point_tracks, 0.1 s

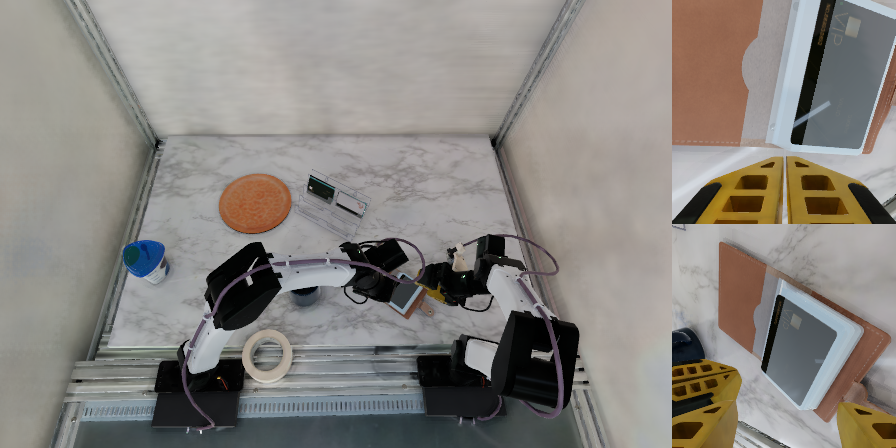R 224 158 962, -64 19 74, 69 57 45, 49. L 119 178 980, 34 41 85, 86 22 -45, 0. Camera 970, 2 -51 -86
0: (467.2, 283.2, 0.873)
1: (416.4, 279.7, 0.946)
2: (432.4, 293.4, 0.978)
10: (370.0, 280.1, 0.878)
11: (385.9, 294.3, 0.975)
12: (378.7, 292.0, 0.984)

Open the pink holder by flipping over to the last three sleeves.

0: (466.2, 280.6, 0.876)
1: (415.4, 277.6, 0.949)
2: (431.6, 290.9, 0.981)
10: (374.7, 275.5, 0.890)
11: (389.4, 289.5, 0.988)
12: (382.3, 287.2, 0.997)
